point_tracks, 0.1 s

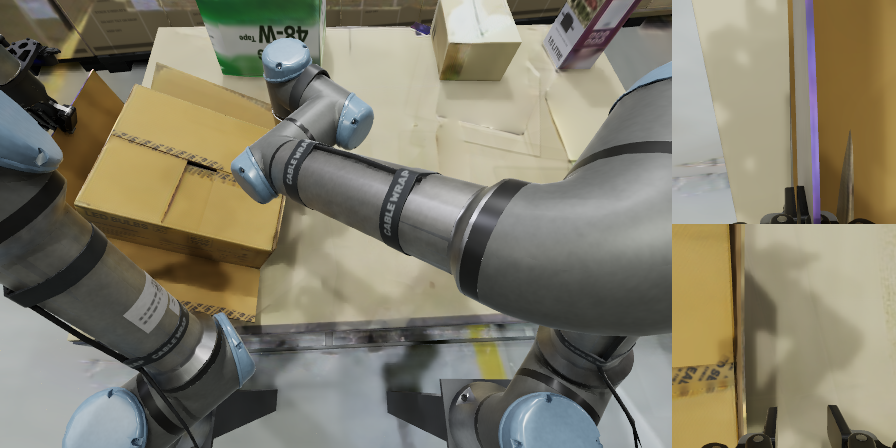R -77 -114 782, 0 44 90, 100 9 -4, 36. L -600 -200 757, 8 44 89, 99 6 -11, 5. Camera 900, 1 -44 -90
0: (298.3, 141.7, 0.674)
1: (291.7, 174.6, 0.783)
2: (315.1, 176.5, 0.781)
10: (25.3, 94.5, 0.650)
11: (78.1, 136.3, 0.756)
12: (68.4, 136.0, 0.758)

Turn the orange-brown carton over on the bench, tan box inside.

0: (290.0, 142.3, 0.681)
1: (284.2, 174.7, 0.789)
2: (307.8, 176.7, 0.787)
10: (28.0, 103.5, 0.671)
11: (79.2, 142.8, 0.777)
12: (71.6, 142.7, 0.779)
